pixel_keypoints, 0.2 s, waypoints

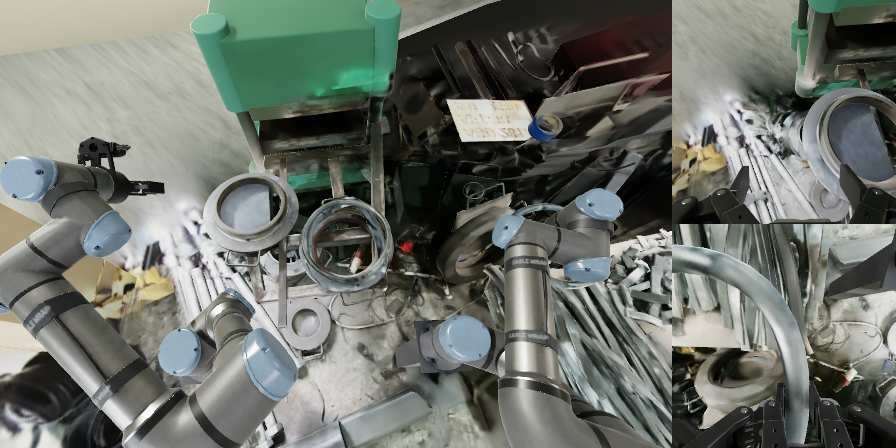R 578 85 918, 5 41 91, -97 23 -5, 26. L -501 -87 792, -2 -4 100, 100 -5 2, 87. Camera 1090, -2 -46 -89

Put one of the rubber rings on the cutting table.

R732578491711593490704592495
